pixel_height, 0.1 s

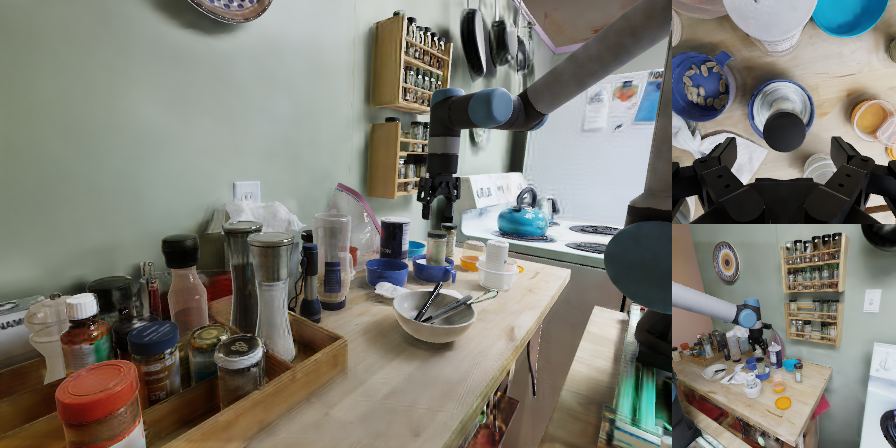R 264 136 823, 0 100 0, 80 1 59, 85. Camera 304, 0 19 98, 100 -1 0

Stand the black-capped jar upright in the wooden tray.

R437226140
